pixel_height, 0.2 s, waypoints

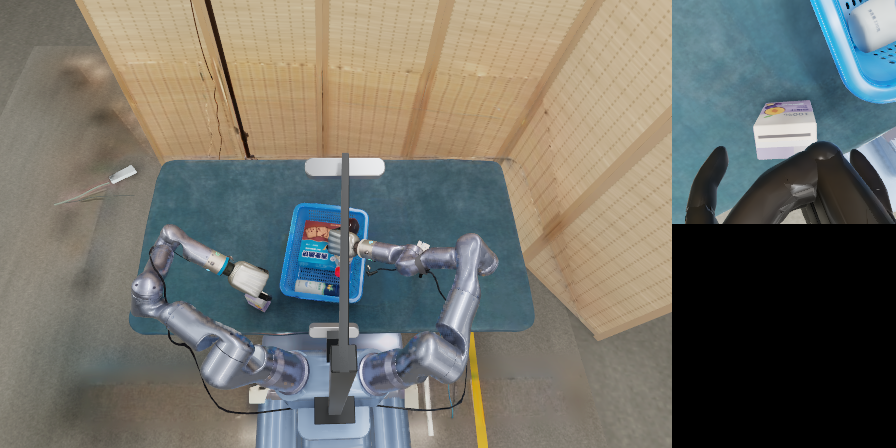R 58 1251 605, 18 98 12, -98 17 13, 55, tips -36 86 118, -50 133 130, -45 78 79, -57 79 65, -69 78 49. L -226 1235 449, -5 100 3, 84 6 -54, 93, tips 20 73 135, 32 153 136, 36 77 86, 48 79 70, 62 79 57. Camera 1372, 2 88 48, 100 -2 0

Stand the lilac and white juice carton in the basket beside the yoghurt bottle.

R346245117501500500454t500500500i500499500 L254291120497492495505t500500500i500499500
